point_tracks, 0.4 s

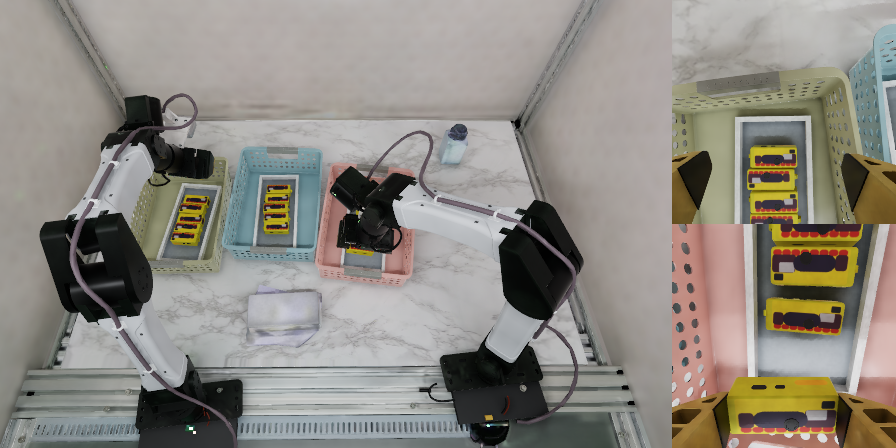R 56 47 873, -13 36 93, 99 13 8, 60. L -339 -138 901, 3 -5 100, 99 12 -2, 77. Camera 856, 1 -51 -86
0: (372.5, 226.1, 0.762)
1: (343.5, 242.7, 0.870)
2: (378.6, 247.2, 0.876)
10: (164.3, 157.6, 0.781)
11: (209.4, 166.4, 0.900)
12: (167.9, 161.6, 0.902)

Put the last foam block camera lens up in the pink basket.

0: (368.8, 226.7, 0.777)
1: (347.3, 243.2, 0.889)
2: (377.3, 246.6, 0.890)
10: (175.6, 175.9, 0.859)
11: (214.8, 192.6, 0.975)
12: (176.5, 188.9, 0.978)
